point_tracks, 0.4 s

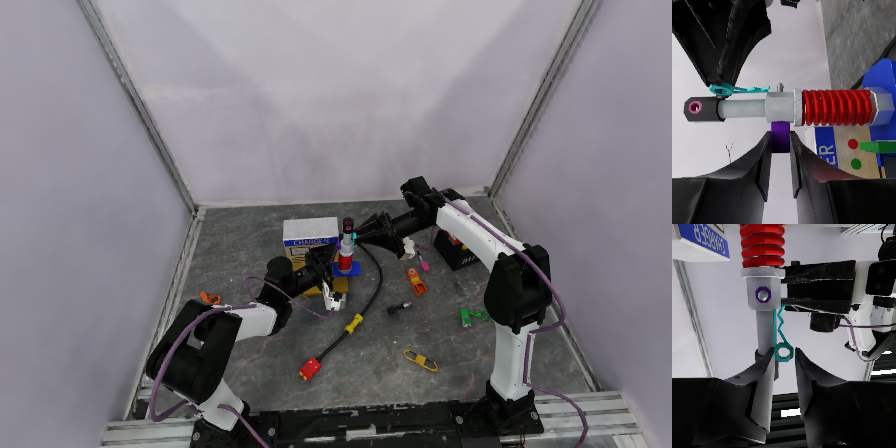R 63 33 815, -86 43 27, 15 73 -66, 20. L -3 71 854, 84 -40 38, -3 66 75, 19. Camera 893, -2 -66 -76
0: (402.8, 216.5, 0.782)
1: (358.6, 230.9, 0.828)
2: (361.8, 242.7, 0.801)
10: (295.8, 270.2, 0.809)
11: (334.7, 254.6, 0.869)
12: (335.1, 245.8, 0.840)

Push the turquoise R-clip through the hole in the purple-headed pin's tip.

0: (402.6, 213.8, 0.791)
1: (360.2, 231.6, 0.832)
2: (361.9, 237.5, 0.820)
10: (295.8, 270.2, 0.809)
11: (334.8, 252.4, 0.862)
12: (335.0, 248.0, 0.847)
